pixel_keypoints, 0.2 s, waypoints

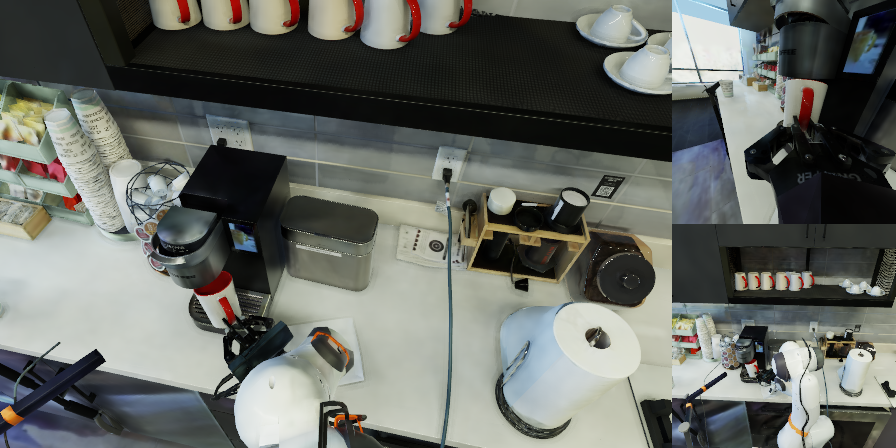R -240 220 981, -70 -47 54, 71 -56 42, 18. Camera 1029, 1 -65 -76

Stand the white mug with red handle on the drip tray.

R406664554375624558381615550
